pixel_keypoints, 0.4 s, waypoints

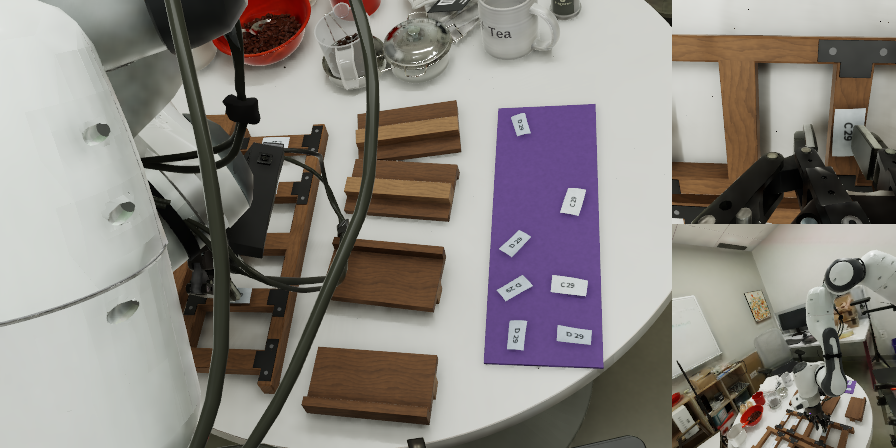R -128 69 1013, 23 56 80, -14 83 -54, 34. Camera 853, -23 -57 -79

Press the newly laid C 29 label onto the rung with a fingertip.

R365493508404551505396601507
